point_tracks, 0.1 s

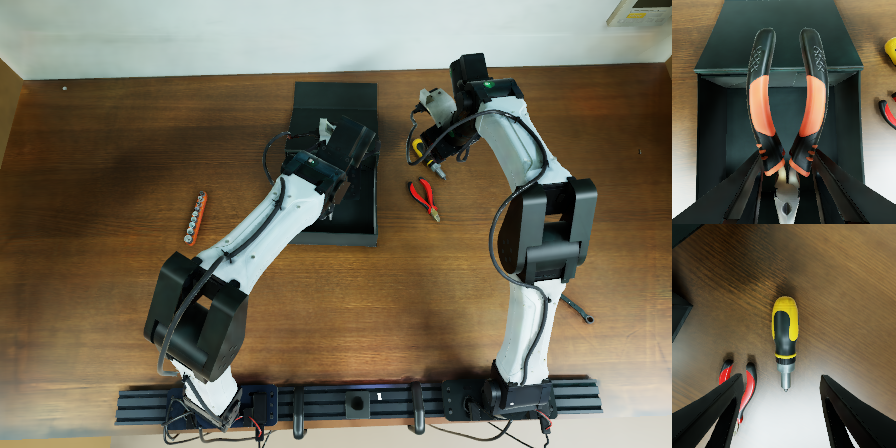R 216 -162 939, -13 15 98, 84 -50 19, 57. L -6 -87 852, 3 -14 99, 100 4 -2, 38. Camera 914, -1 -35 -94
0: (462.4, 126.5, 0.821)
1: (424.1, 155.7, 0.931)
2: (453.6, 138.5, 0.946)
10: (330.3, 181.3, 0.734)
11: (348.1, 178.8, 0.852)
12: (317.5, 177.7, 0.853)

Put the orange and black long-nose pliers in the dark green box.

0: (461.5, 126.5, 0.823)
1: (423.8, 155.7, 0.934)
2: (452.9, 138.5, 0.948)
10: (330.3, 181.3, 0.734)
11: (338.0, 178.4, 0.852)
12: (327.5, 178.0, 0.852)
